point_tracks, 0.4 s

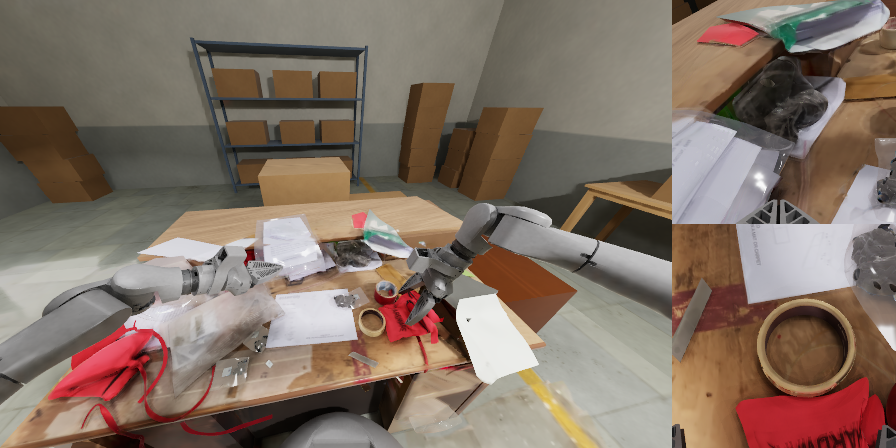R 218 256 605, -38 77 51, 8 -52 85, 97. L -192 150 648, 61 7 79, 60 60 -52, 0. Base. Camera 679, 0 -85 -52
0: (429.9, 282.0, 0.544)
1: (410.6, 323.8, 0.555)
2: (402.0, 290.7, 0.654)
10: (243.1, 273.8, 0.553)
11: (280.0, 271.1, 0.642)
12: (277.4, 266.8, 0.653)
base: (0.000, 0.000, 0.000)

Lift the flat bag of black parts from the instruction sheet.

0: (429.9, 282.0, 0.543)
1: (410.6, 323.8, 0.555)
2: (402.0, 290.7, 0.654)
10: (245.0, 304.8, 0.497)
11: (286.4, 308.9, 0.567)
12: (285.4, 302.4, 0.580)
